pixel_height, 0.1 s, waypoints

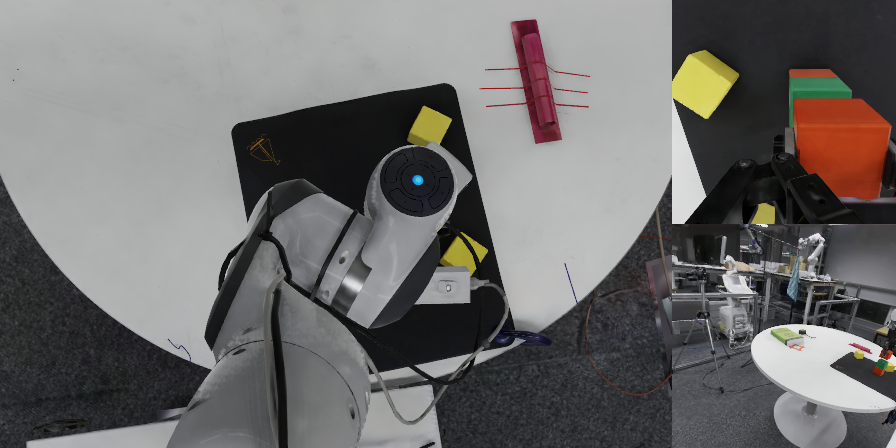R 68 1002 164, -1 100 0, -100 -1 -2, 51. Camera 1153, -1 98 18, 100 1 0

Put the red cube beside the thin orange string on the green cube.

R392237141499499500461
